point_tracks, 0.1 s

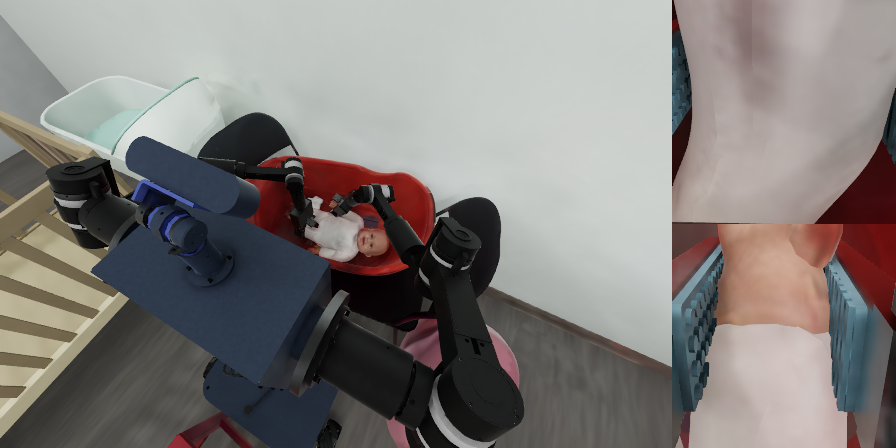R 7 -71 1184, -24 7 97, 64 -74 21, 26. L -130 32 1175, 2 46 89, -50 77 -40, 51. Camera 1024, 0 -54 -84
0: (344.7, 204.4, 1.067)
1: (334.1, 212.0, 1.179)
2: (340.8, 204.4, 1.189)
10: (303.3, 218.1, 1.069)
11: (302.3, 237.6, 1.161)
12: (311.0, 225.0, 1.190)

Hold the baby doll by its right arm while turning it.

0: (344.8, 203.4, 1.060)
1: (334.8, 210.3, 1.172)
2: (340.2, 204.2, 1.180)
10: (303.1, 217.0, 1.062)
11: (302.7, 235.8, 1.156)
12: (310.3, 225.0, 1.180)
